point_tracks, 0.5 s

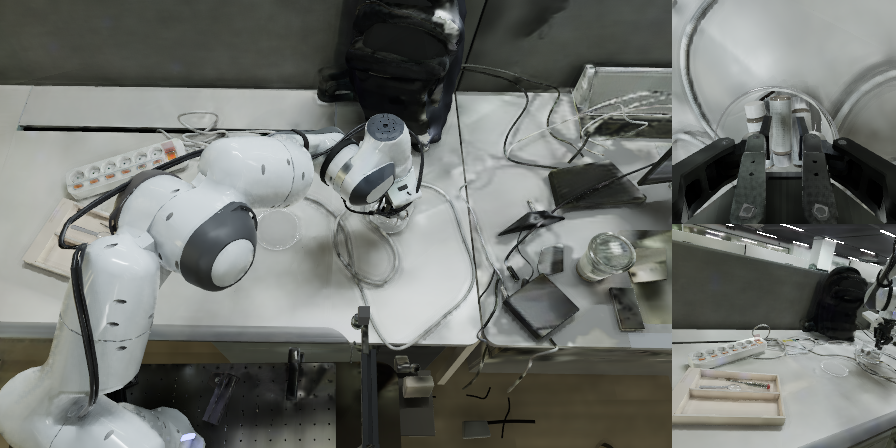R 152 -41 1211, 18 41 90, -42 86 -30, 25. Camera 1150, 1 -44 -90
0: (394.4, 184.1, 1.103)
1: (401.4, 199.8, 1.218)
2: (394.5, 215.1, 1.204)

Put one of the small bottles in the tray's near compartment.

0: (394.7, 183.2, 1.105)
1: (401.8, 198.8, 1.220)
2: (394.9, 214.3, 1.206)
